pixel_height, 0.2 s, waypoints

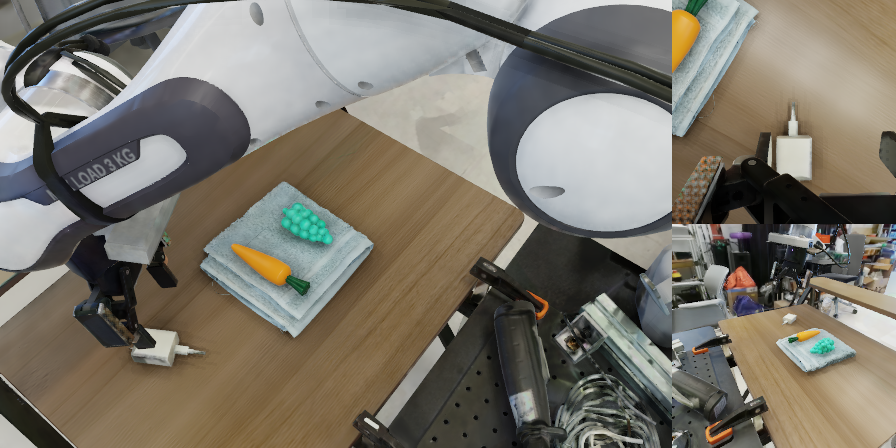R -199 662 348, 31 94 -15, -13 -12 -98, 80. Camera 780, 0 81 58, 100 0 0

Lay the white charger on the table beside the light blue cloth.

R156318119498502501501
